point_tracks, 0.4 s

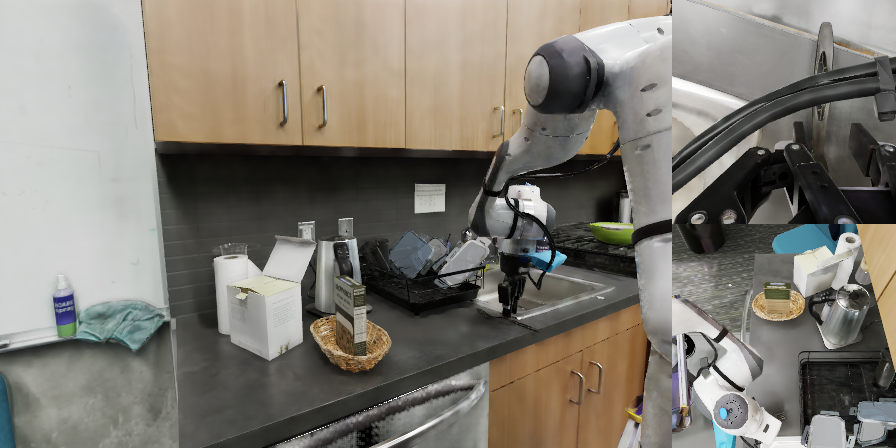R 484 243 903, -1 99 15, -74 9 -67, 39. Camera 523, -3 -99 -12
0: (514.0, 269.4, 0.885)
1: (513.9, 308.3, 0.923)
2: (505.8, 314.0, 0.884)

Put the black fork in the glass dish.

0: (513.8, 277.2, 0.889)
1: (514.6, 315.8, 0.925)
2: (506.8, 322.1, 0.885)
